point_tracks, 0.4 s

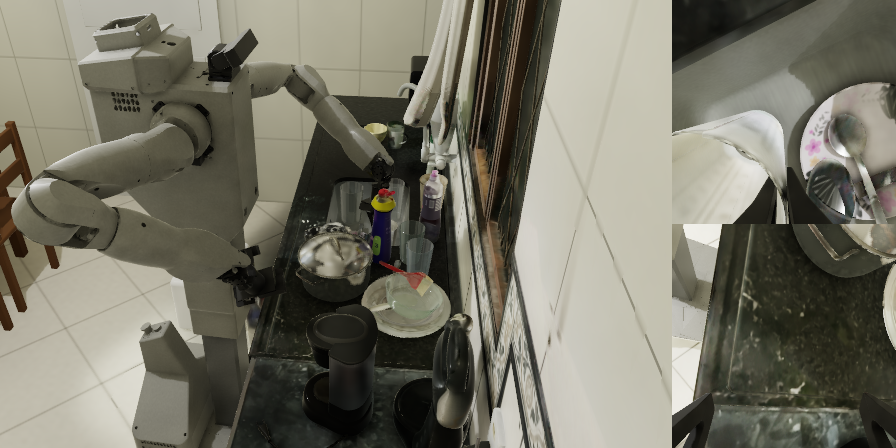R -176 183 1652, 29 39 87, 94 -29 -18, 89. L 138 9 2236, -11 95 30, -86 -24 45, 6. Camera 1281, 0 -83 -56
0: (249.8, 279.8, 1.547)
1: (249.5, 299.8, 1.662)
2: (287.9, 288.6, 1.642)
10: (379.5, 193.9, 2.200)
11: (371.7, 225.6, 2.242)
12: (378.2, 227.4, 2.230)

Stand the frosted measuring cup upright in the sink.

0: (249.9, 279.7, 1.547)
1: (249.4, 299.8, 1.662)
2: (288.1, 288.4, 1.642)
10: (379.4, 196.6, 2.206)
11: (372.1, 228.4, 2.246)
12: (377.1, 229.8, 2.237)
